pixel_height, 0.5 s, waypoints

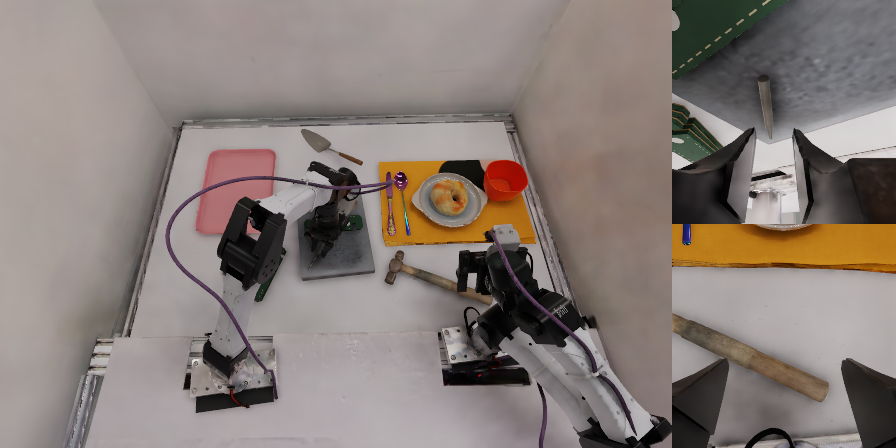R 331 832 335, 0 62 79, 100 -5 4, 92. L -56 897 424, -4 100 -8, 88 0 -47, 31. Camera 954, -2 87 49, 100 2 0

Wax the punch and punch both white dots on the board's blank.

R480270122 L319254031496500502499
